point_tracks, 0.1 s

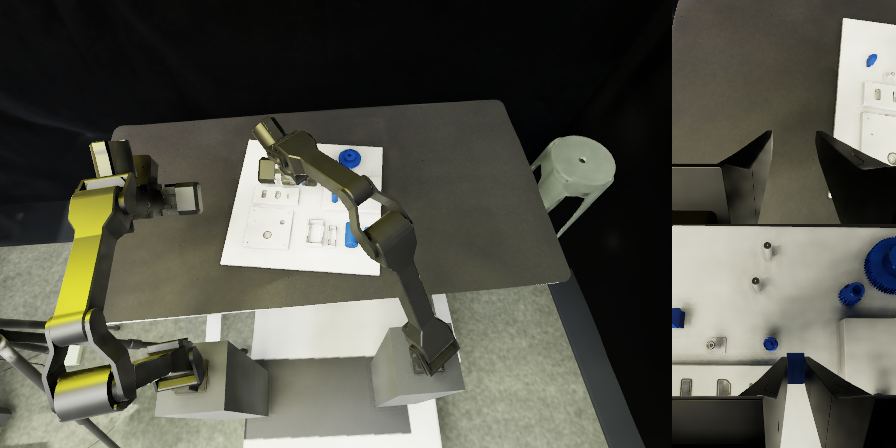R -84 -117 967, 4 4 100, 100 5 -4, 9. L -356 -51 801, -4 -12 99, 100 -8 3, 32. Camera 865, 0 -47 -88
0: (295.9, 169.2, 0.847)
1: (296.8, 177.4, 0.968)
2: (308.4, 178.0, 0.966)
10: (139.0, 203.3, 0.682)
11: (178.3, 198.9, 0.802)
12: (153.2, 200.7, 0.800)

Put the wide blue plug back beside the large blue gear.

0: (300.5, 168.1, 0.849)
1: (302.7, 176.5, 0.969)
2: (310.6, 176.8, 0.968)
10: (139.0, 203.3, 0.682)
11: (178.3, 198.9, 0.802)
12: (153.3, 200.7, 0.800)
